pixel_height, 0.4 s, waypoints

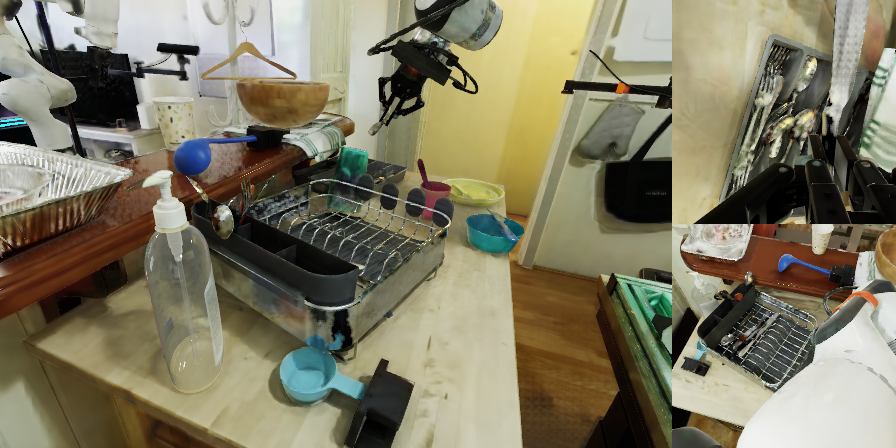R 134 152 928, -40 90 16, -87 -43 24, 11. Camera 380, 2 44 90, 100 -4 0

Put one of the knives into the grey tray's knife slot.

R382120207504528505489
